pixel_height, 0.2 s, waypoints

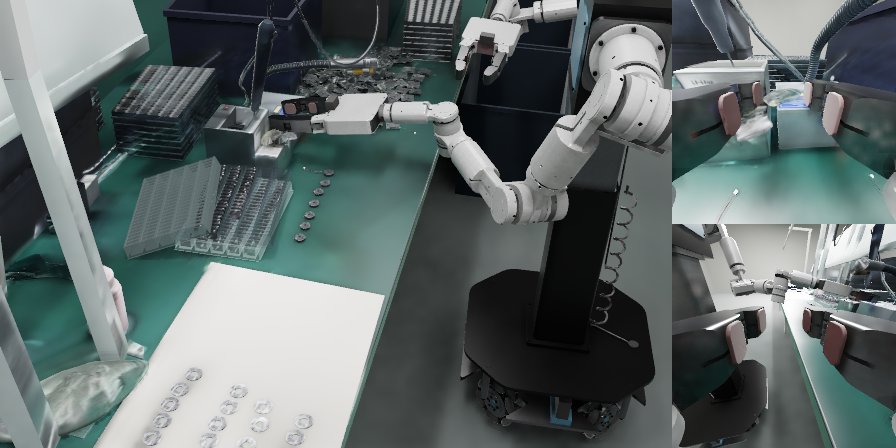R 384 1033 2163, -36 14 -92, -93 0 36, 69. L -148 1053 1970, -93 19 31, 33 3 95, 76. Base. Camera 1165, 0 58 81, 100 0 0

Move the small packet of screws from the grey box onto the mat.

R473076132500500500499 L280114112500500500499 B500500500
